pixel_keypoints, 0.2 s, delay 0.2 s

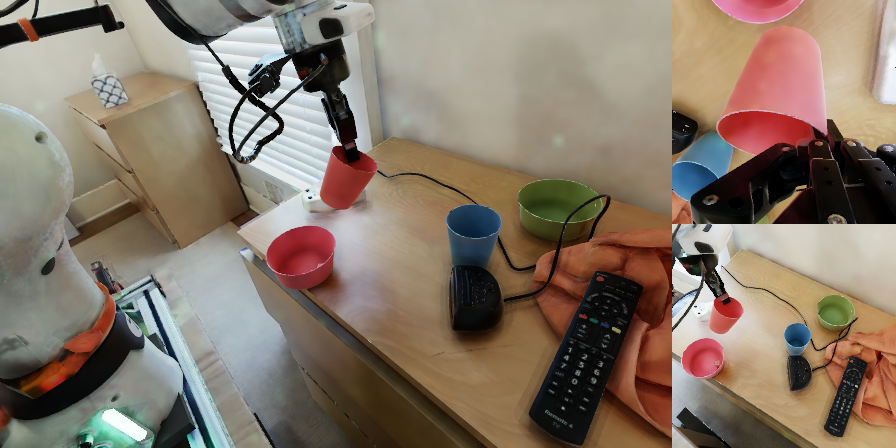R 25 -115 600, 32 80 51, -17 -49 86, 5. Camera 441, -18 -77 -61

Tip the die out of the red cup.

R519301554556396542553391534
